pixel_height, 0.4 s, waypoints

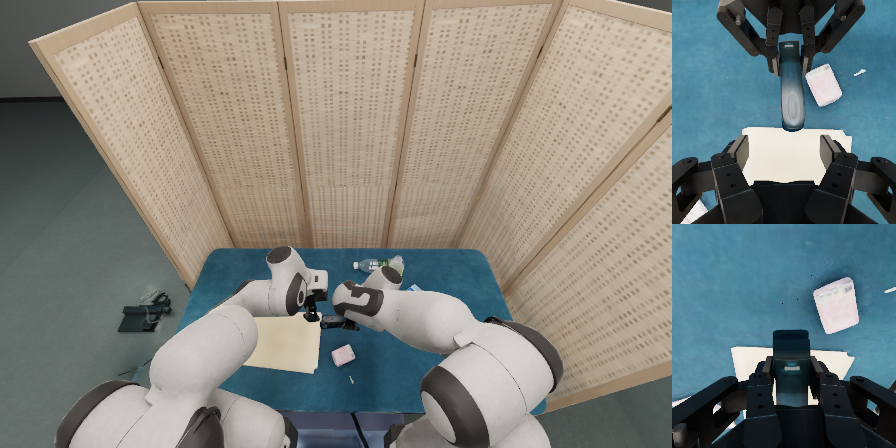R 18 993 451, -40 92 -1, 2 0 -100, 28. L -82 912 458, 24 97 1, -1 1 -100, 63. Camera 1144, -1 73 69, 100 2 0

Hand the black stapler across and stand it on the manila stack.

R342319153499502502472 L325317165498498498499
